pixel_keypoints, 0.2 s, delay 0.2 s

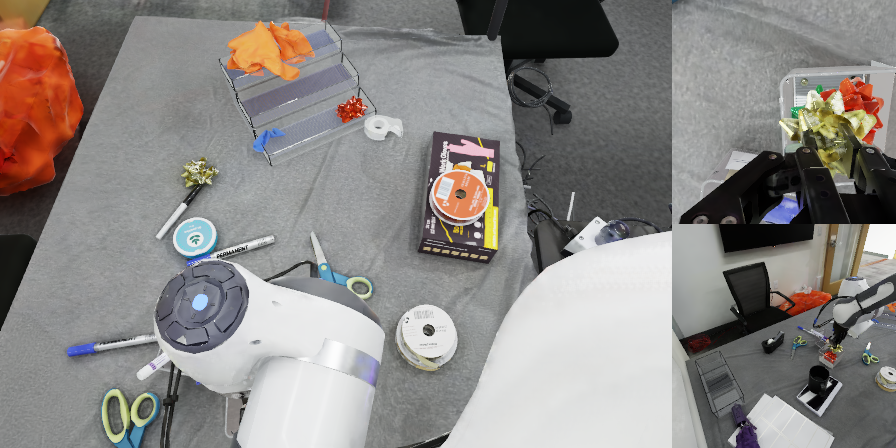R -101 217 609, -2 47 88, 2 88 -47, 22. Camera 742, 0 -46 -89

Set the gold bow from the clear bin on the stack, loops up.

R451679438461697442458721458
